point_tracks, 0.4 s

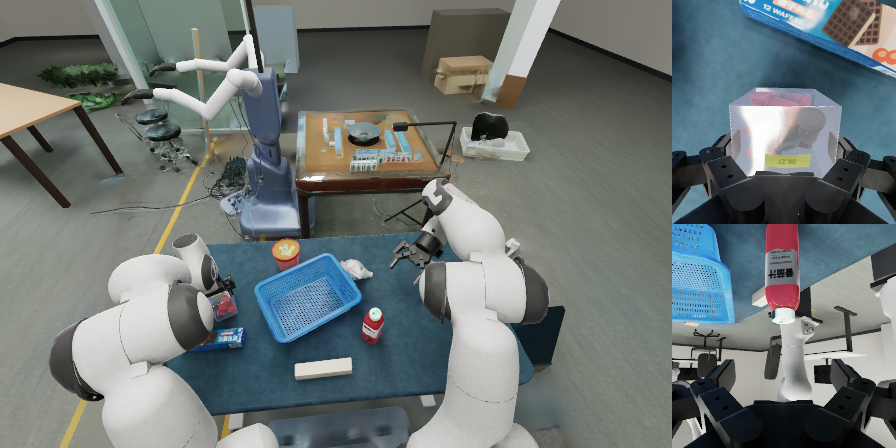R 220 168 947, -64 76 -12, 70 51 -50, 85. L -438 278 1080, 2 70 71, -90 32 -29, 78. Camera 1063, 0 -70 -72
0: (425.0, 247.0, 0.962)
1: (390.3, 265.8, 0.973)
2: (416.4, 284.9, 0.921)
10: (208.5, 280.1, 0.994)
11: (205.6, 303.4, 1.065)
12: (232.3, 293.0, 1.094)

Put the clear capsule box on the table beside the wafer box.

0: (425.0, 247.0, 0.962)
1: (390.4, 265.8, 0.973)
2: (416.4, 284.9, 0.921)
10: (209.8, 279.6, 1.002)
11: (212.2, 300.4, 1.080)
12: (227.9, 294.5, 1.097)
